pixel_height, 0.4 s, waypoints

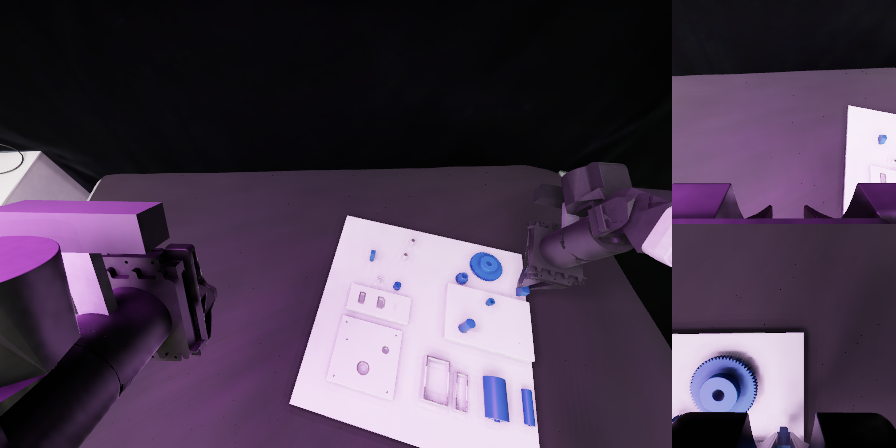R 351 503 190, 6 97 23, 96 0 -28, 9. L -158 316 105, 2 60 80, 100 0 -2, 27. Camera 547, 0 84 54, 100 0 0

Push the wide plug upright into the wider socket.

R511279090501499500491 L250309196501495499500
